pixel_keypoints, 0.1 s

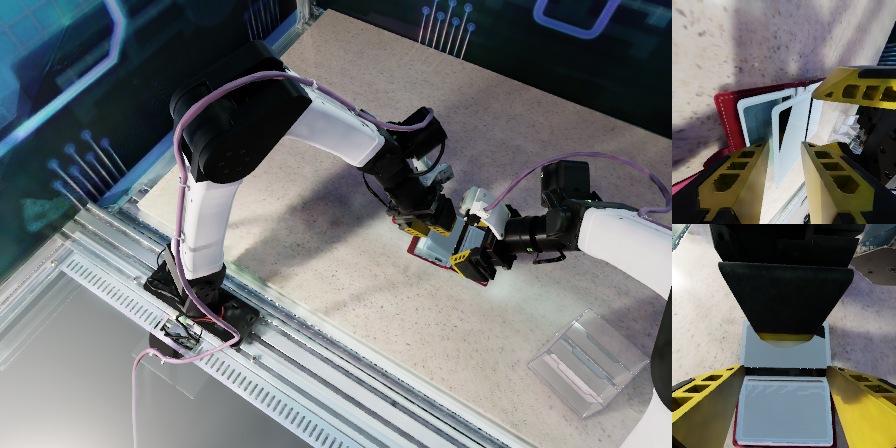R 225 30 755, -61 10 78, 44 -78 44, 84. L 179 14 765, 59 65 48, 67 -6 -74, 34. Camera 705, 0 -49 -87

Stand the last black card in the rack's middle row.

R701522493627568499644500496 L561457522605524530577525528
